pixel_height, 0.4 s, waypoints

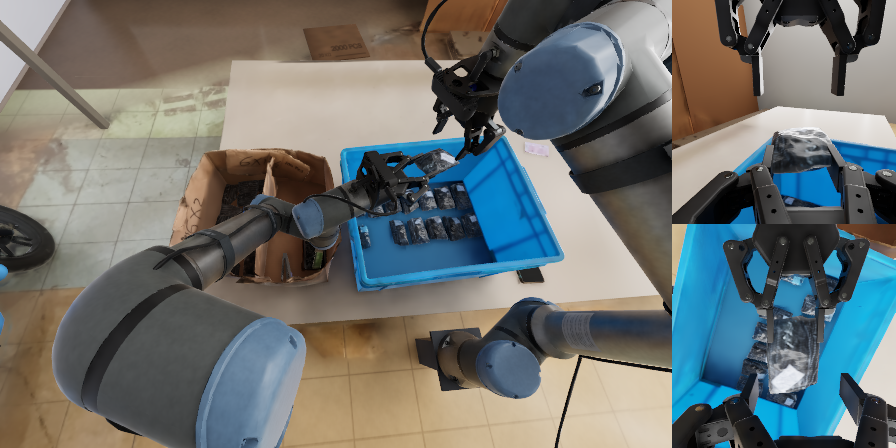R 257 400 359, 0 100 0, -47 0 88, 72. L 227 456 342, 88 0 47, 47 -1 -88, 48. Camera 831, 4 92 39, 100 -4 0

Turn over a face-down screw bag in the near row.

R443150416500500500499 L425166375500500500460
